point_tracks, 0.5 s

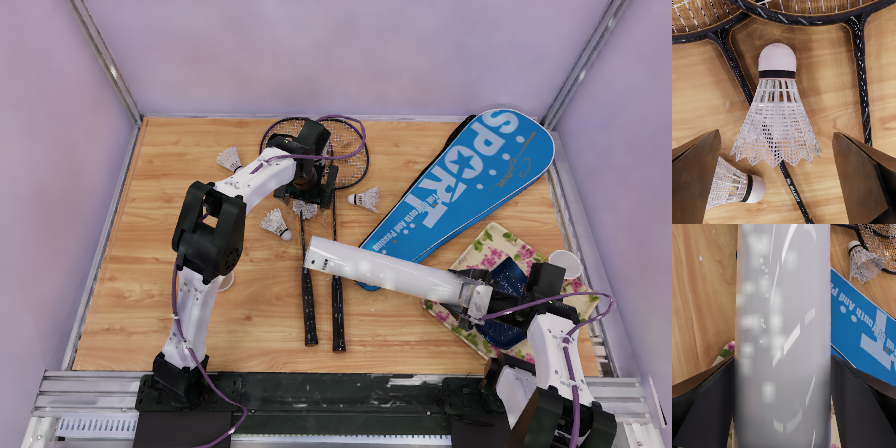R 235 134 940, -84 -23 50, 26 -97 -1, 64. L -73 -56 1112, 7 16 98, 97 22 -11, 82. Camera 982, 1 -50 -86
0: (509.3, 307.6, 0.880)
1: (444.4, 308.6, 0.940)
2: (455.0, 269.4, 0.939)
10: (298.8, 189.8, 0.993)
11: (326.5, 205.7, 1.106)
12: (286.3, 196.8, 1.117)

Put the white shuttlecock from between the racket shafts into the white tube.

0: (509.3, 307.6, 0.880)
1: (445.7, 303.8, 0.940)
2: (453.7, 274.3, 0.939)
10: (299.1, 190.9, 0.995)
11: (326.6, 207.2, 1.108)
12: (286.6, 198.2, 1.119)
